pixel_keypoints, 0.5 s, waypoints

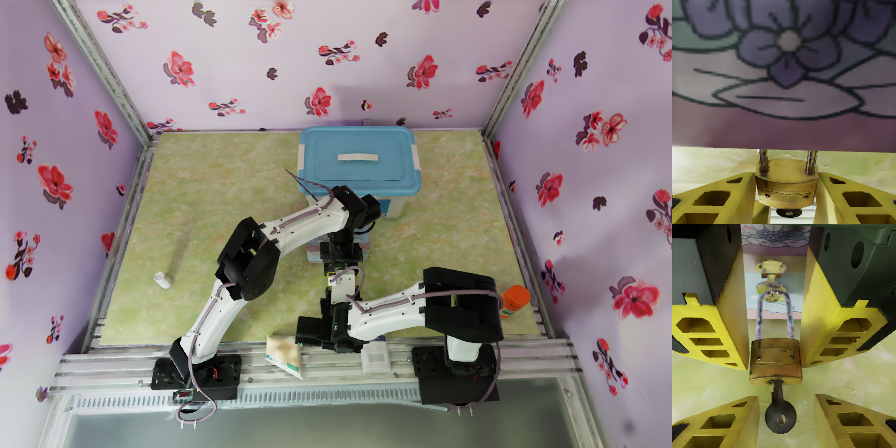R 18 162 927, 2 -43 90, 100 -4 -4, 25. L 12 132 944, -1 74 67, 100 -3 5, 28. Camera 935, 2 -51 -86

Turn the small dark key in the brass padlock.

R505641499501595498509595500 L505527500509575500501575502
